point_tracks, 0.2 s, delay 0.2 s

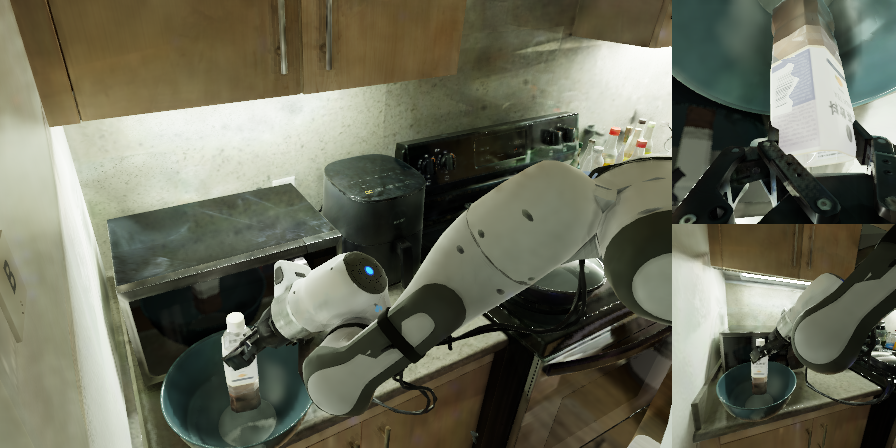R -177 227 842, -64 47 61, -41 45 -79, 61. Camera 827, 0 -87 -50
0: (276.1, 326.2, 0.770)
1: (251.3, 333.9, 0.874)
2: (225.5, 363.5, 0.810)

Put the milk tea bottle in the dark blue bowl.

0: (279.8, 351.8, 0.803)
1: (248.4, 361.1, 0.891)
2: (235.8, 376.1, 0.859)
